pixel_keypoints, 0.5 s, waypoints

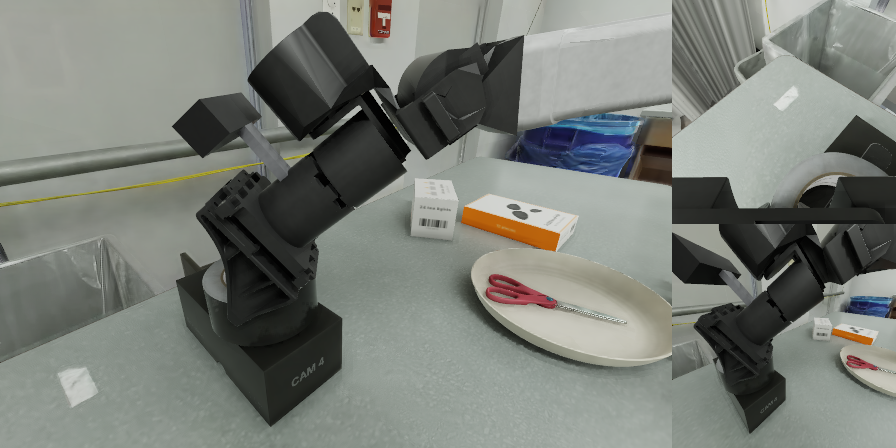R -86 78 310, -78 57 26, 1 -41 91, 22. Camera 317, 0 -91 -42

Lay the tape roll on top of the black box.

R504520498398631527405609467
